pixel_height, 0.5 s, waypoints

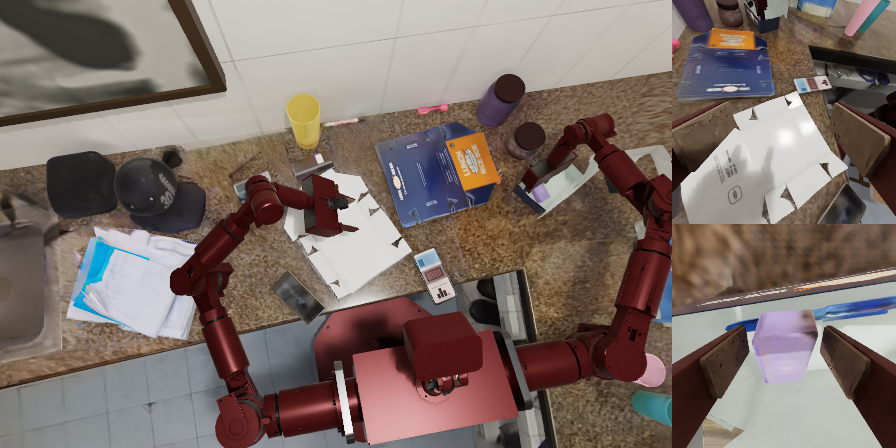R 634 1310 426, 9 98 -15, 86 0 51, 56. L 37 1096 274, 74 67 -5, 9 -17 -98, 74. Camera 1345, 0 98 22, 100 0 0

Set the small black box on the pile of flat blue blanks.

R546178093500501500499 L352216246500501500500
